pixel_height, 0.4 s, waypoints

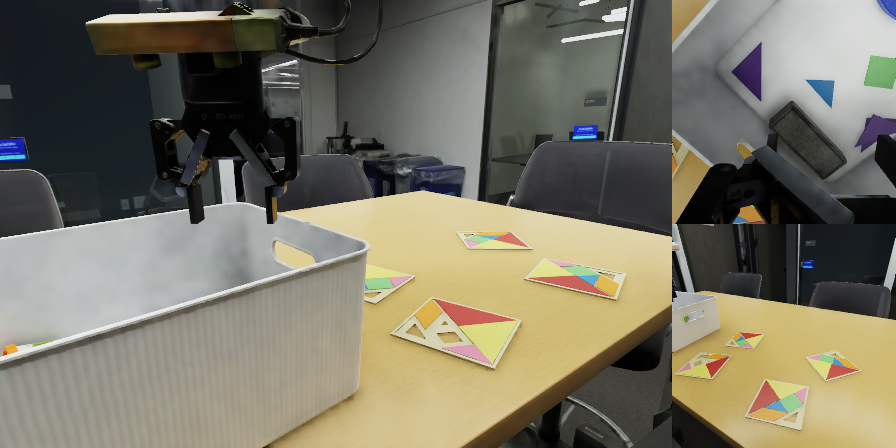R -107 97 396, 0 100 1, -100 0 6, 75. Camera 273, 0 26 97, 100 2 0

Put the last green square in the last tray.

R136344047500513500499
